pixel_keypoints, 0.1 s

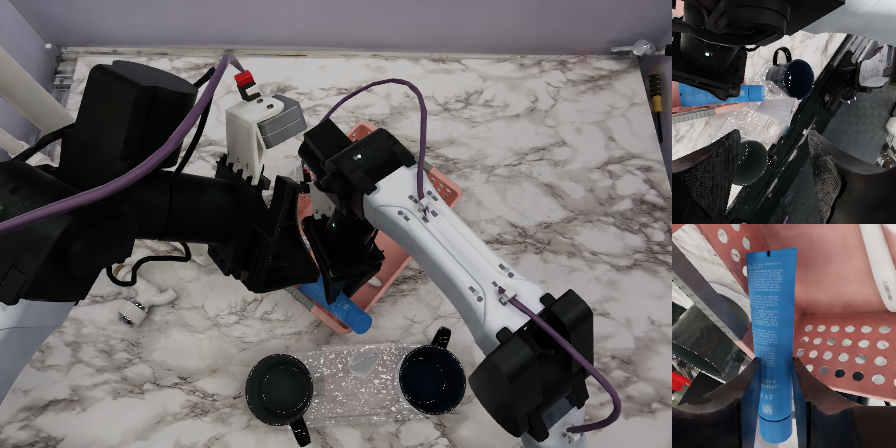R 1 92 667, -29 57 77, 86 -20 47, 24. L -41 28 470, 78 9 62, 55 37 -75, 54. Camera 756, 0 -34 -94

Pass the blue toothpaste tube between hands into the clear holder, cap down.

R533526454492594469505588454 L342531500479568496442518504
